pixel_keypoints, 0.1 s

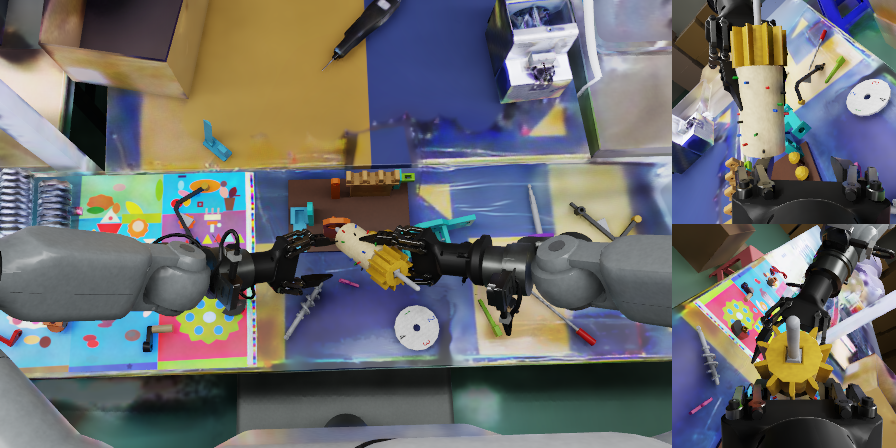R 54 45 941, -87 -6 49, -25 -79 -55, 51. L -8 60 996, 79 -6 60, -21 91 36, 66. Camera 1135, 0 -26 -96

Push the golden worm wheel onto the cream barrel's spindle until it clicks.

R605561523540564514535544541 L444560484501584482512512477
